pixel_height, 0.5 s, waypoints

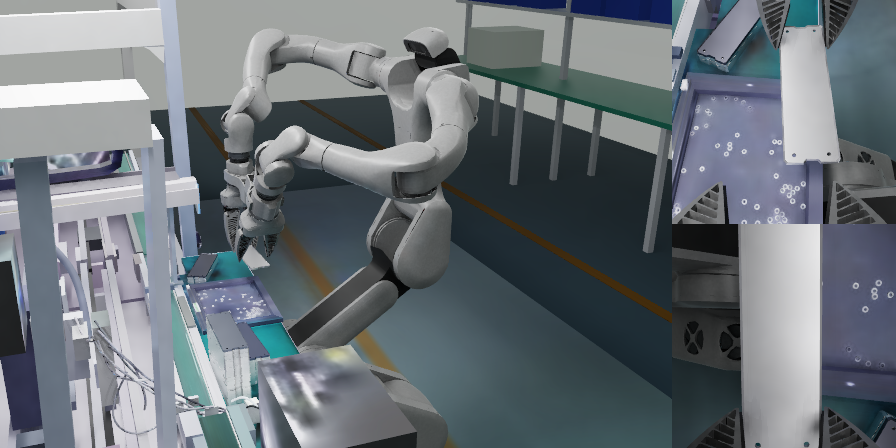R -254 759 1916, 0 100 0, -91 0 -42, 49. L -205 710 1732, -21 84 50, 92 0 39, 65. Base. Camera 870, 0 34 94, 100 0 0

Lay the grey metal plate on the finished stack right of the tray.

R232239088499529501456 L232282171455505479501 B500500500
